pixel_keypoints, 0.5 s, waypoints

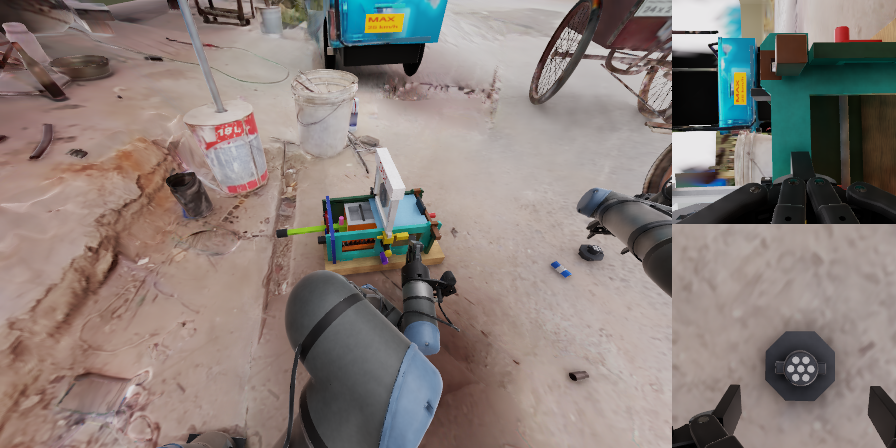R 910 68 793, 22 50 83, 69 52 -50, 85. L 238 48 733, 15 -71 69, 2 70 71, 0. Camera 750, -3 -66 -75

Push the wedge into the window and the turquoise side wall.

R797504500746517503789545497 L577571499574526499575519499
